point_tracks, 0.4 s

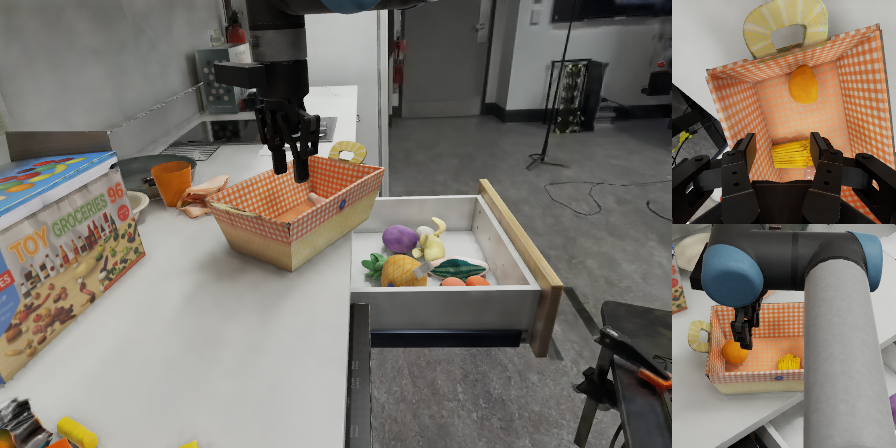R -70 -86 658, 4 90 44, -65 -31 70, 48. Camera 557, -4 -89 -45
0: (282.5, 86.5, 0.605)
1: (303.4, 172.8, 0.634)
2: (277.9, 163.0, 0.682)

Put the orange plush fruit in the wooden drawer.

0: (249.0, 92.0, 0.602)
1: (272.9, 178.1, 0.632)
2: (246.8, 168.6, 0.677)
